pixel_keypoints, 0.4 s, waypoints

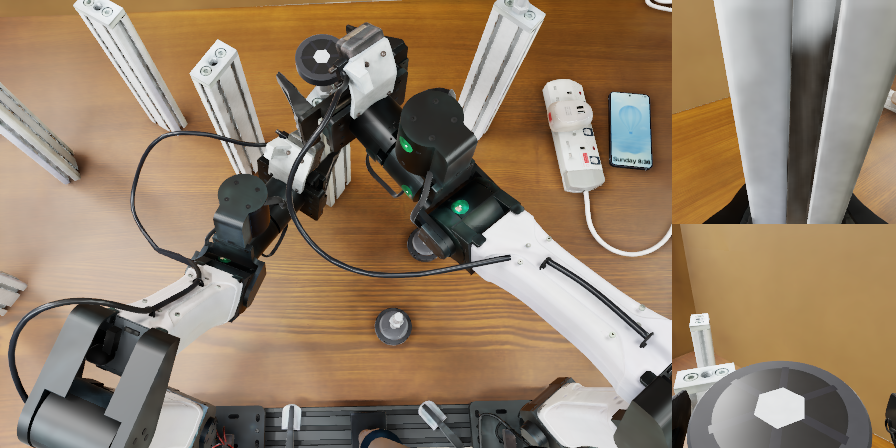R -19 -185 633, -62 -74 28, 79 -60 16, 93. L -14 -109 805, 56 -71 42, 82 53 -20, 30. Camera 911, -2 -31 -95

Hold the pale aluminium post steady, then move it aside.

R588310517468354465491218495 L439473500500395502481377498
